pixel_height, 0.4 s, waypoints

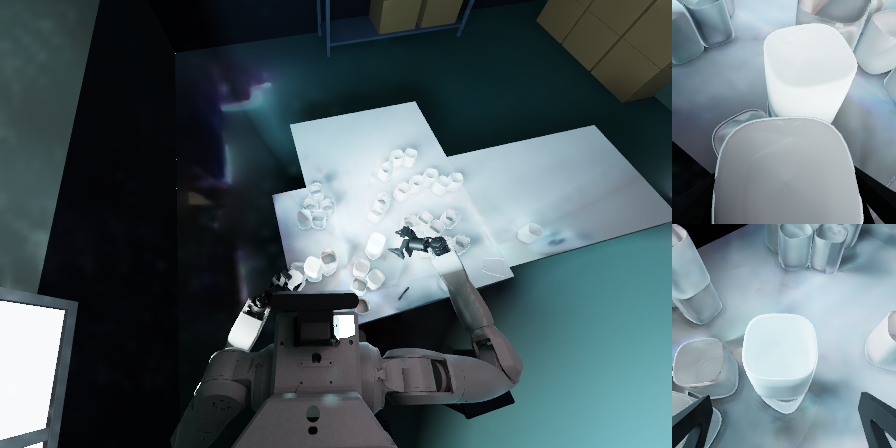R 277 1121 454, -73 59 35, 43 0 90, 89. L -174 1172 288, 51 59 63, 78 -1 -63, 71. Camera 1348, 1 90 43, 100 -1 0

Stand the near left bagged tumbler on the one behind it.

R394241227500500500501 L292273178500533502490
